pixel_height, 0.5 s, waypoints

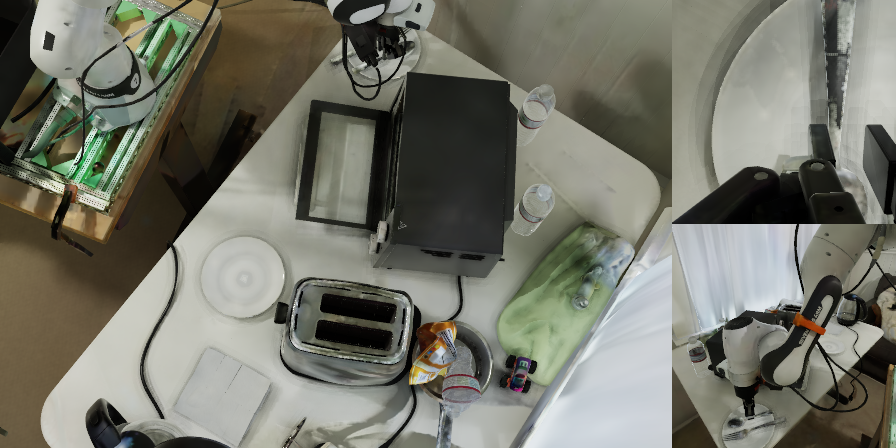R 106 1406 861, 1 100 2, -42 -2 91, 21. Camera 1449, 0 95 31, 100 0 0

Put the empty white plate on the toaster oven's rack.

R325095130533546491501
